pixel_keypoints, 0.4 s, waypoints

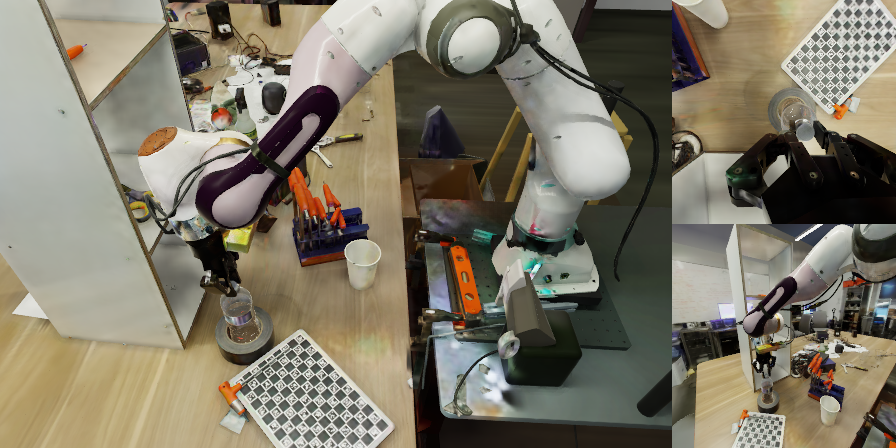R -206 123 932, 19 72 66, -10 69 -72, 26. Camera 943, 0 -72 -70

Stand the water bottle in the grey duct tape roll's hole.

R378530506400586496397598517
